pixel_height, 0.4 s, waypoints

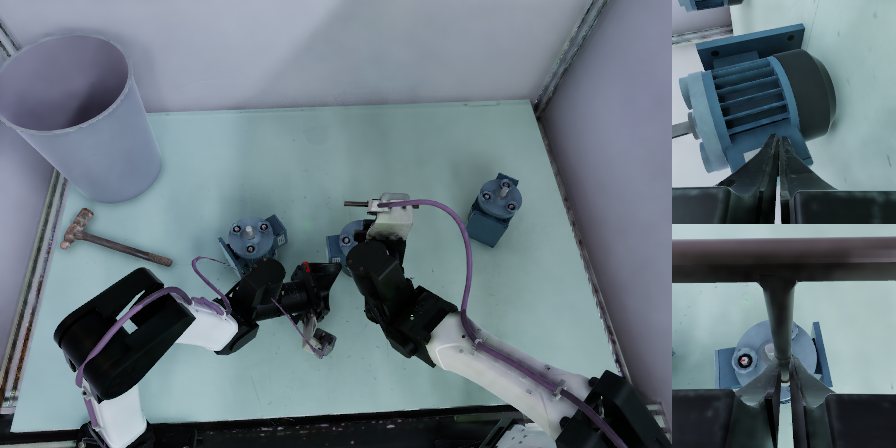R 78 746 381, -1 33 94, 100 5 -1, 7. L 17 862 361, 88 35 33, -33 94 -12, 2. Camera 926, 2 88 47, 100 -2 0

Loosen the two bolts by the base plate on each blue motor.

R375236167499504495493 L336271063500500500499
